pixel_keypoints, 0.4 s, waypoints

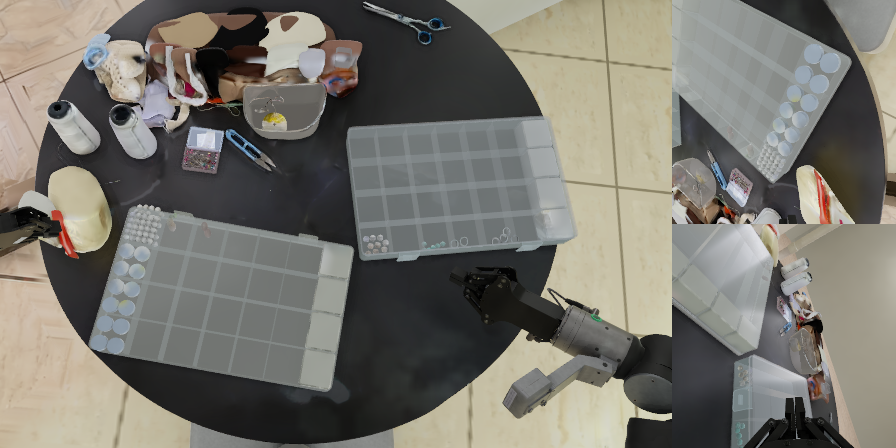R 163 69 740, -83 -42 37, 11 -77 -63, 0. L -374 7 731, 46 -1 89, -81 40 42, 0. Camera 857, 7 -30 -95

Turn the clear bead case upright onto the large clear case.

R663651520576618525575607521 L134585531224560514231554509
